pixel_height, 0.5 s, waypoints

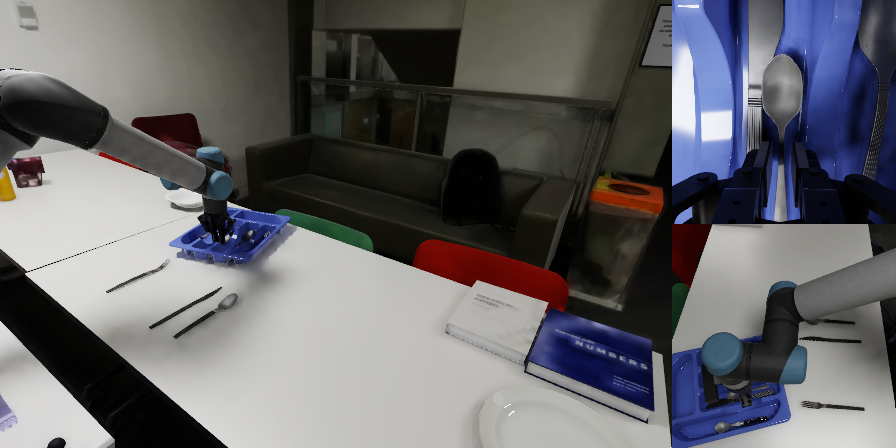R -374 584 1136, -1 100 0, 96 1 -26, 13. Camera 616, 1 41 91, 100 -3 0

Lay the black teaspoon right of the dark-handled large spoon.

R217225080500501500500
